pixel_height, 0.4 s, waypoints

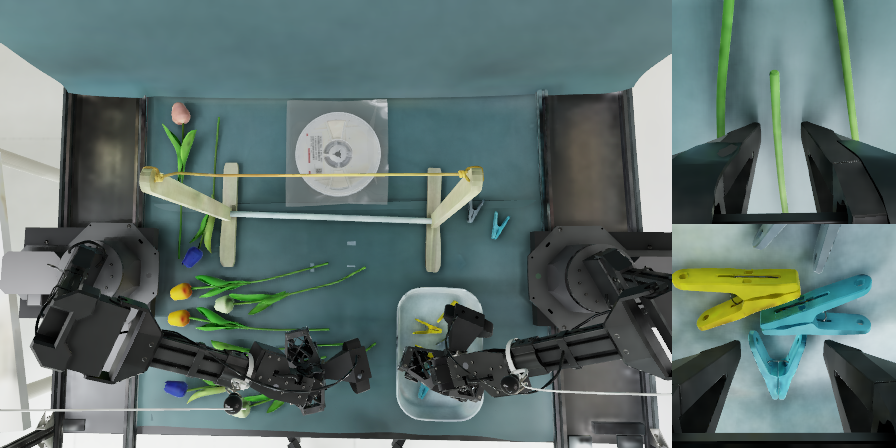R 155 951 -203, -9 97 -23, 92 -1 -38, 45. L -90 963 -181, -1 100 0, 22 0 -97, 21. Camera 975, -3 99 10, 100 3 0

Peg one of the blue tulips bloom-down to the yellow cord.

R431375020500500500473 L308361012501500501479
